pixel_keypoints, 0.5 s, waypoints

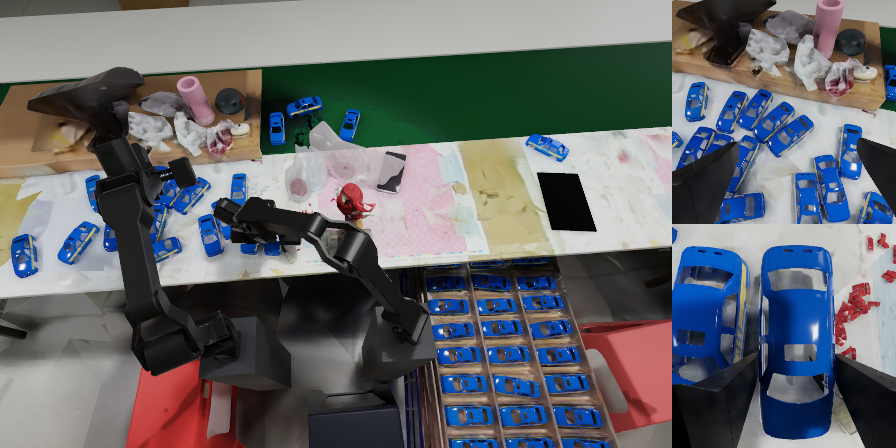R -181 36 997, 5 15 99, 100 3 -5, 48. L -415 -108 802, -27 -31 91, 93 -32 16, 86. Camera 934, -1 -47 -88

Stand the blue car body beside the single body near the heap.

R427512509427520508448521509 L309447500344421500298441501
